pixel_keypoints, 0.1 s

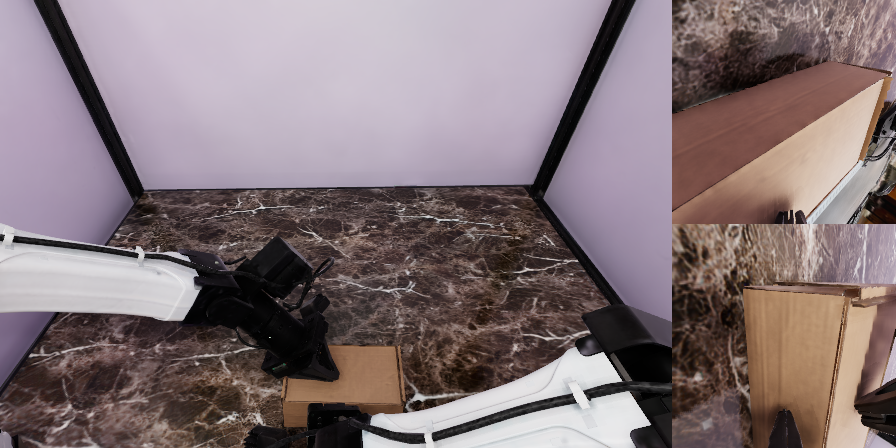R -8 284 504, -7 9 99, 1 -100 9, 0. L -9 228 530, 65 68 34, 74 -48 -47, 0. Camera 580, -1 -76 -65

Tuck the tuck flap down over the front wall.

R501858511493800508494778508 L439656504498722503489728503
